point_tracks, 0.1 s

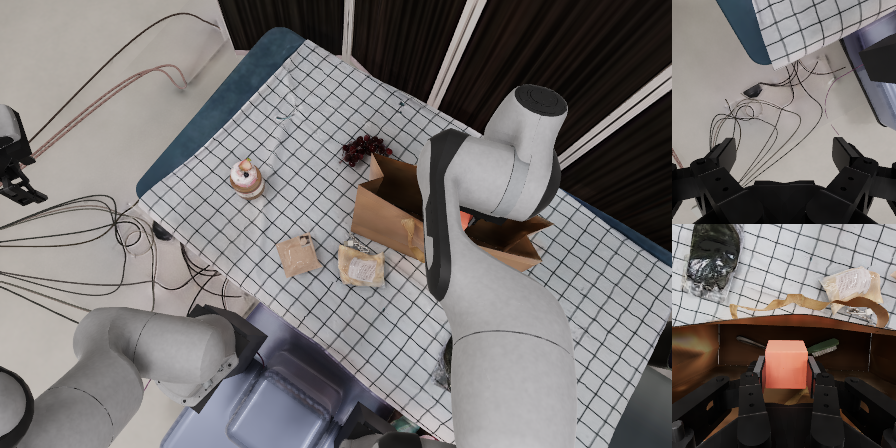R 256 -19 827, -4 44 90, -92 -36 13, 35. L -616 -90 831, 0 27 96, 45 86 -24, 85. Camera 1079, 0 -28 -96
0: (483.0, 183.4, 0.720)
1: (474.5, 219.6, 0.823)
2: (448.6, 210.1, 0.831)
10: (-13.2, 154.3, 0.716)
11: (42.4, 201.5, 0.819)
12: (28.4, 158.9, 0.844)

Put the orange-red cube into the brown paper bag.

0: (476.9, 191.0, 0.753)
1: (461.4, 221.7, 0.859)
2: (452.3, 218.3, 0.862)
10: (-13.3, 154.4, 0.716)
11: (42.5, 201.6, 0.819)
12: (28.4, 158.9, 0.844)
